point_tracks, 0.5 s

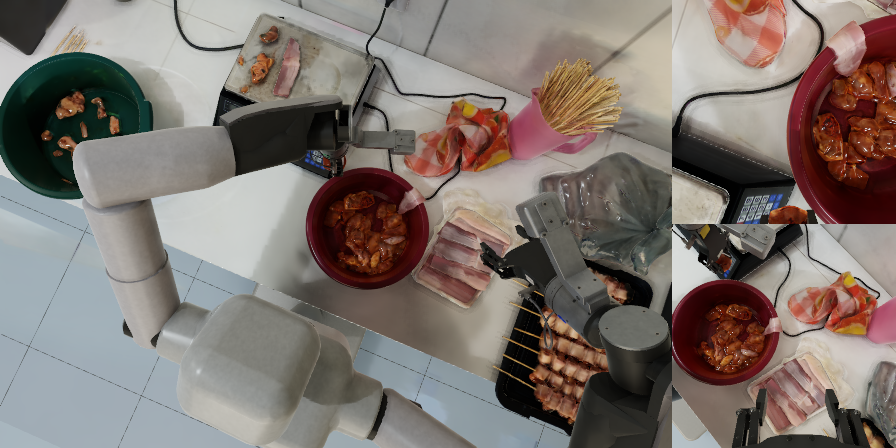R 270 28 672, -17 -39 90, 91 -43 -1, 55. L 7 -142 942, 7 6 100, -1 100 -6, 36. Camera 1078, 0 -12 -99
0: (553.1, 279.7, 0.563)
1: (483.7, 251.5, 0.672)
2: (526.6, 231.5, 0.672)
10: (335.3, 147.7, 0.823)
11: (338.9, 172.9, 0.941)
12: (339.1, 148.1, 0.944)

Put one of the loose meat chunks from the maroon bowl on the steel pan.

0: (553.2, 279.6, 0.563)
1: (483.7, 251.5, 0.672)
2: (526.7, 231.4, 0.671)
10: (336.1, 107.5, 0.829)
11: (341.9, 136.2, 0.946)
12: (338.7, 113.3, 0.950)
